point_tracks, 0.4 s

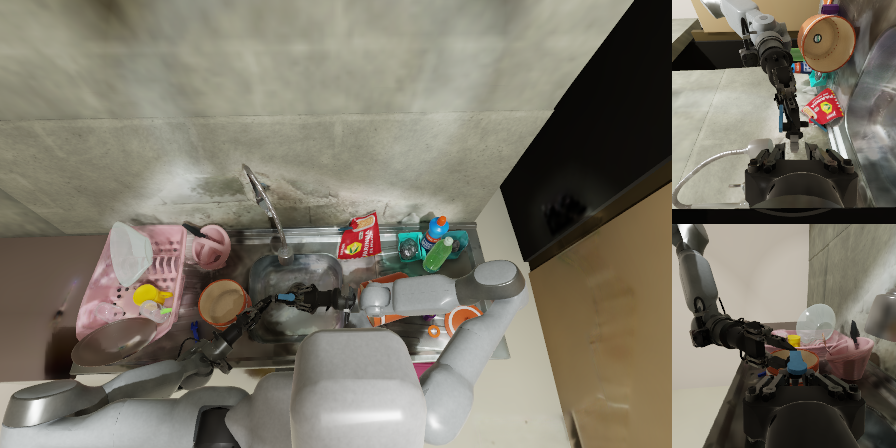R -176 242 1069, -98 5 20, 5 -88 48, 20. L -213 242 1063, 69 -61 39, -5 49 87, 33. Camera 1378, 1 -47 -88
0: (317.5, 298.9, 1.046)
1: (280.6, 305.3, 1.060)
2: (282.2, 293.1, 1.079)
10: (239.4, 327.3, 1.016)
11: (270.4, 302.1, 1.086)
12: (268.4, 297.3, 1.040)

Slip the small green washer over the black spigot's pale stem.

0: (317.6, 298.8, 1.046)
1: (280.9, 303.4, 1.063)
2: (282.0, 294.9, 1.076)
10: (228.7, 335.8, 1.003)
11: (261.1, 310.8, 1.075)
12: (259.4, 306.0, 1.030)
